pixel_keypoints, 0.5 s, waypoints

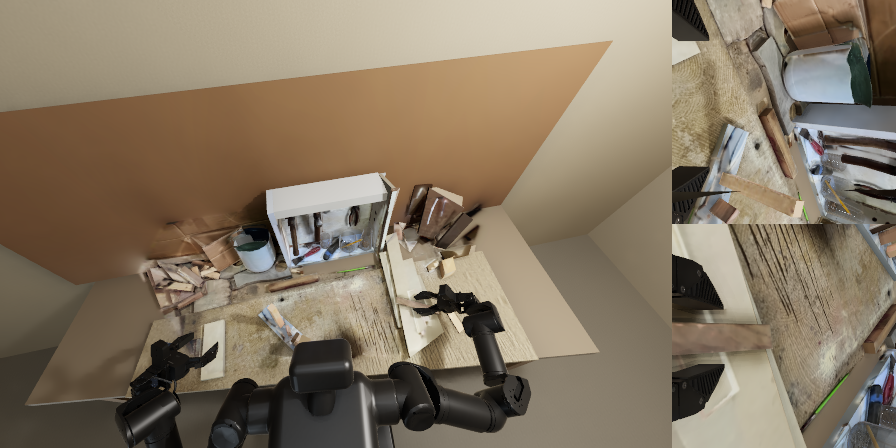R 376 376 1190, -68 28 68, 30 -74 60, 54. L -488 434 971, 29 -22 93, 95 20 -25, 108. Camera 1244, -3 -63 -77

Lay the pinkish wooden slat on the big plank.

R604616500580622514580615487
